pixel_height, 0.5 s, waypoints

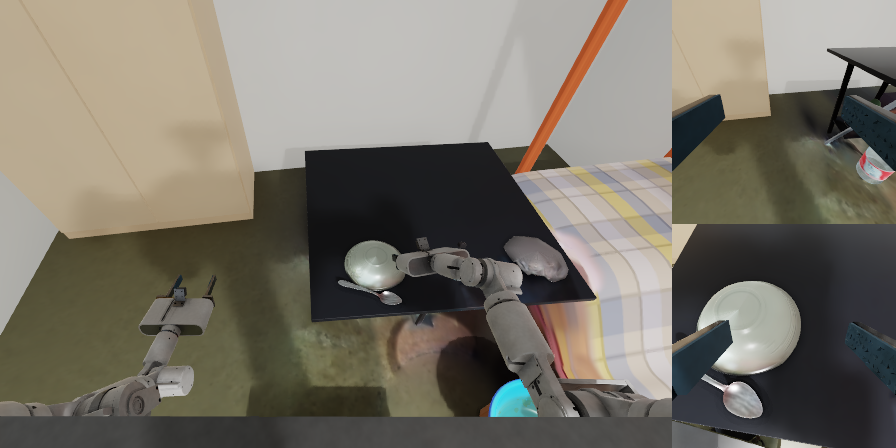R 227 780 567, -15 73 66, 98 1 20, 94. L -422 835 516, 0 23 97, 100 1 0, 94. Base. Camera 1649, 0 75 66, 100 0 0

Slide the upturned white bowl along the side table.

R391248854497490498500 L203284767517500500500 B500500501
